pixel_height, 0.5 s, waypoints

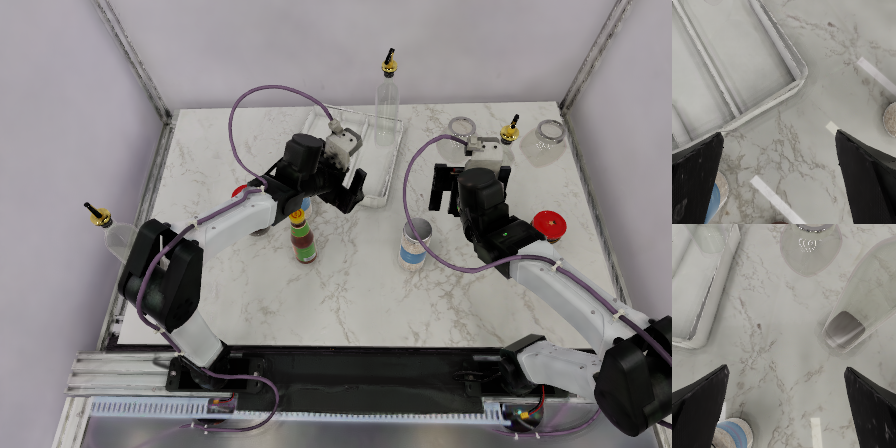R 218 758 512, 6 41 91, 100 1 -7, 84. L -19 798 558, 61 54 57, 69 -2 -72, 83. Camera 949, -5 87 50, 100 5 0

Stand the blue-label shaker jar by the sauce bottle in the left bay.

R484216170491498498501 L361201157510509492501
